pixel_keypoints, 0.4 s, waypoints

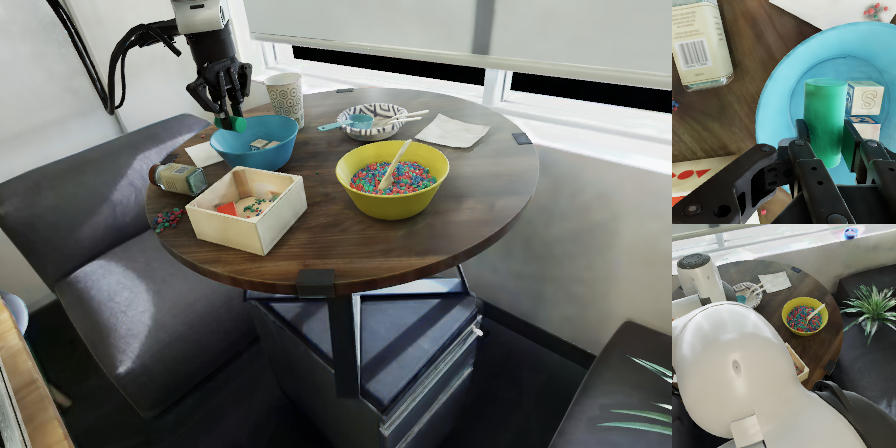R -195 -195 752, 9 78 62, 56 -55 62, 28. Camera 379, -10 -80 -60

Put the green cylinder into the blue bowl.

R397309564409401567416395543
